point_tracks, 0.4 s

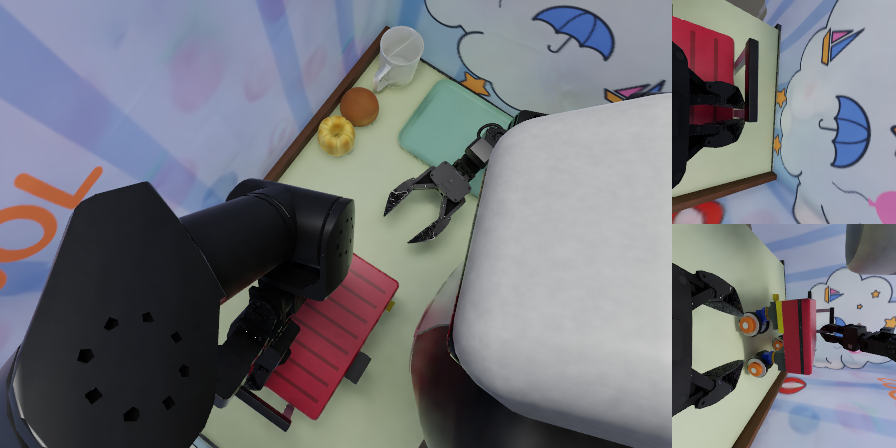R 126 9 794, -75 66 8, -64 -75 15, 70. L -150 246 614, -37 70 61, -83 -54 11, 14. Camera 871, 0 -21 -98
0: (441.8, 189.8, 0.785)
1: (411.6, 245.0, 0.788)
2: (382.6, 212.3, 0.801)
10: (260.7, 340.0, 0.540)
11: (233.4, 372.5, 0.616)
12: (250.6, 385.0, 0.612)

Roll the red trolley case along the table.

0: (441.8, 189.9, 0.785)
1: (411.7, 245.3, 0.788)
2: (382.4, 212.2, 0.801)
10: (264.8, 343.2, 0.540)
11: (240.6, 377.8, 0.615)
12: (250.7, 385.1, 0.613)
